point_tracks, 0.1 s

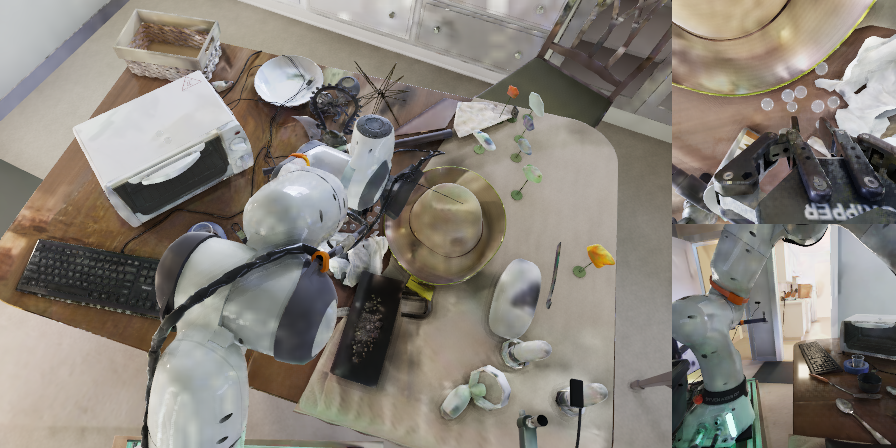R 77 -29 1116, 2 45 89, -52 77 -38, 30. Camera 1038, 0 -46 -89
0: (368.2, 188.1, 1.010)
1: (370.6, 205.4, 1.126)
2: (361.0, 220.1, 1.107)

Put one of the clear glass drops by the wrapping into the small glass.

0: (371.6, 188.6, 1.031)
1: (373.2, 204.9, 1.148)
2: (363.9, 219.1, 1.130)
